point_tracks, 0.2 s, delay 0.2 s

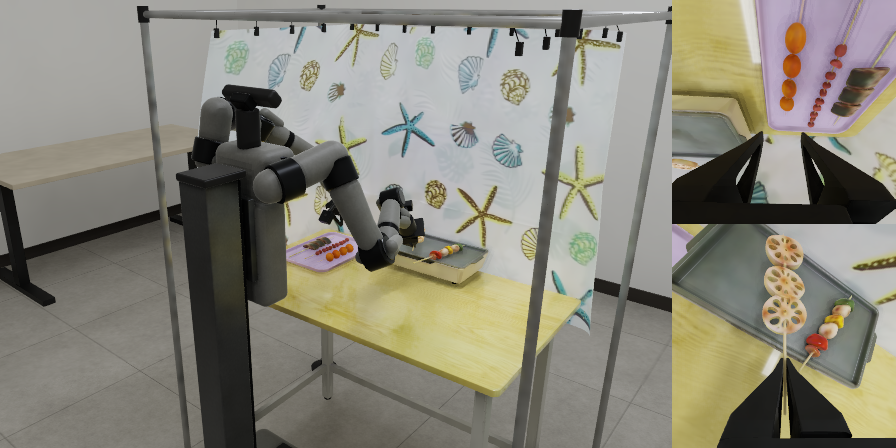R 249 65 1965, 30 56 77, 95 -17 -25, 3. L 37 2 2142, 20 81 55, -79 -20 58, 46. Camera 858, 0 -94 -34
0: (405.5, 223.2, 1.873)
1: (409.9, 244.8, 1.968)
2: (417.0, 243.6, 1.962)
10: (340.0, 196.1, 2.076)
11: (339.2, 222.8, 2.161)
12: (354.1, 226.6, 2.123)

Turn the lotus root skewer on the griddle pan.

0: (412.1, 223.1, 1.875)
1: (410.4, 244.0, 1.974)
2: (416.4, 242.3, 1.975)
10: (340.0, 196.1, 2.076)
11: (339.2, 222.9, 2.161)
12: (354.2, 226.6, 2.123)
